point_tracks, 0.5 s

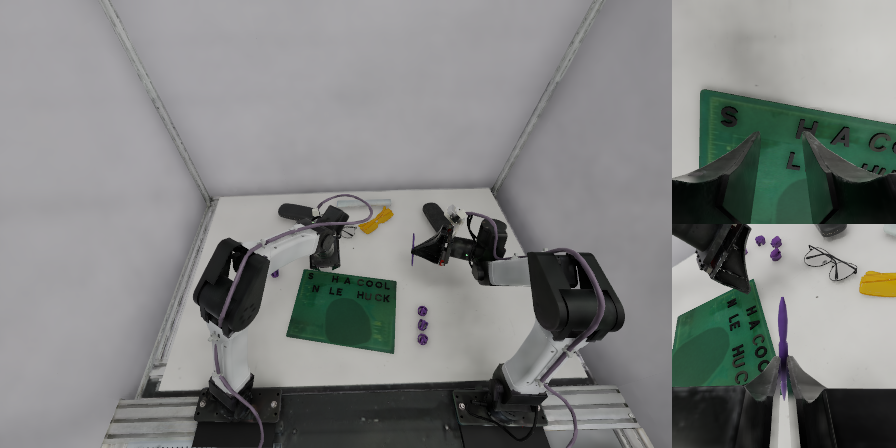R 231 72 835, -92 -21 34, 40 -45 80, 6. L -30 127 900, 2 25 97, 100 -7 0, 36. Camera 825, -3 -65 -76
0: (460.7, 259.8, 0.795)
1: (415.5, 251.5, 0.825)
2: (417.2, 246.8, 0.846)
10: (324.0, 259.9, 0.784)
11: (335.3, 264.4, 0.900)
12: (317.1, 265.6, 0.900)

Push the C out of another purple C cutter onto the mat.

0: (460.7, 259.8, 0.795)
1: (415.7, 251.0, 0.827)
2: (417.0, 247.3, 0.843)
10: (307.6, 242.3, 0.812)
11: (319.5, 252.0, 0.927)
12: (301.6, 254.9, 0.922)
